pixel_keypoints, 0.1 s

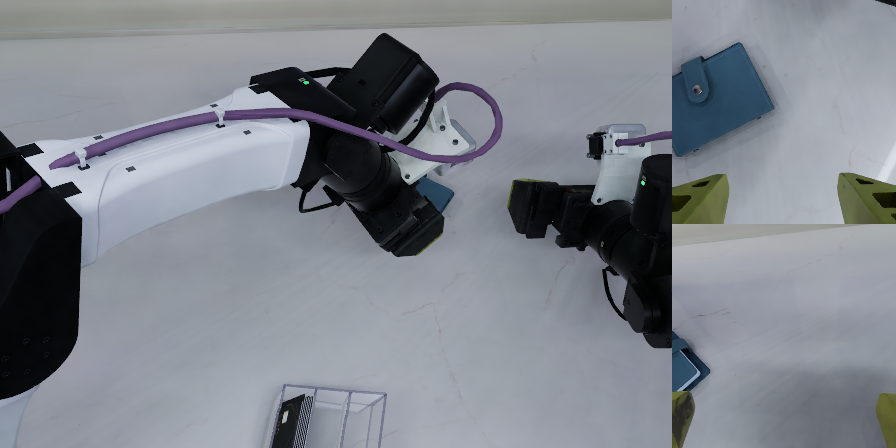R 258 -43 798, -21 -47 86, 97 -4 22, 95. L 72 -13 750, 41 28 87, 52 71 -47, 59. Camera 710, 0 -58 -82

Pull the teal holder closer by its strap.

R785521500 L533371530602445534546379527
